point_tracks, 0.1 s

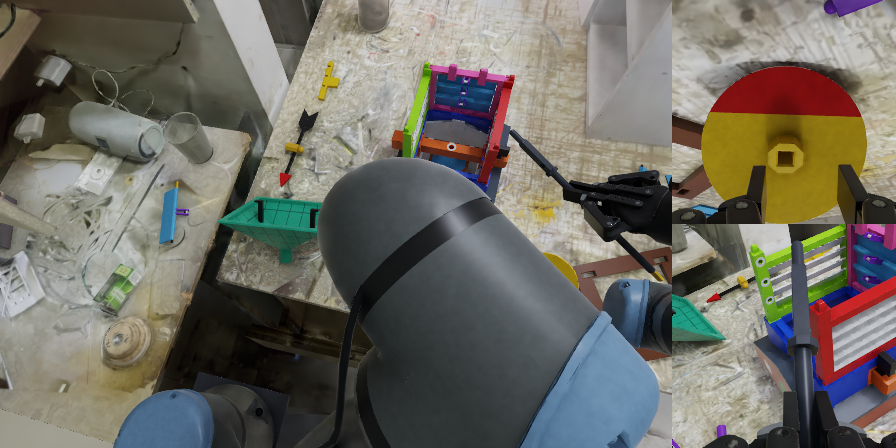R 348 -47 641, -57 -29 77, 73 -60 32, 10. L 348 116 778, 57 -18 80, -71 -60 37, 39. Camera 885, -13 -40 -91
0: (669.9, 214.4, 0.549)
1: (569.0, 197.9, 0.636)
2: (580.8, 185.8, 0.646)
10: (516.4, 313.1, 0.682)
11: (518.3, 278.9, 0.789)
12: (547.5, 300.6, 0.767)

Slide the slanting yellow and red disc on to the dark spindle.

0: (669.9, 214.5, 0.549)
1: (571.0, 195.9, 0.638)
2: (578.7, 187.9, 0.644)
10: (516.6, 313.4, 0.682)
11: (519.8, 279.1, 0.788)
12: (548.6, 301.5, 0.766)
